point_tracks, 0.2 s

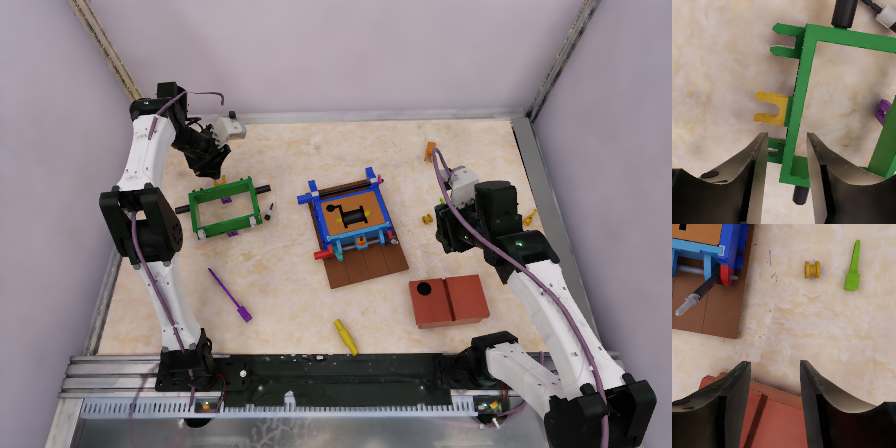R 237 13 870, -27 -24 93, 91 -38 17, 36. L -299 -136 1020, 42 21 88, 44 80 -41, 29. Camera 945, -3 -49 -87
0: (481.1, 246.9, 0.758)
1: (435.6, 235.4, 0.865)
2: (458.4, 225.4, 0.875)
10: (179.7, 151.7, 0.914)
11: (219.3, 176.9, 1.010)
12: (213.0, 162.3, 1.030)

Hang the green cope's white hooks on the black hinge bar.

0: (481.1, 246.9, 0.758)
1: (435.6, 235.4, 0.865)
2: (458.5, 225.4, 0.875)
10: (181.3, 156.4, 0.927)
11: (222.1, 182.6, 1.016)
12: (217.3, 167.9, 1.039)
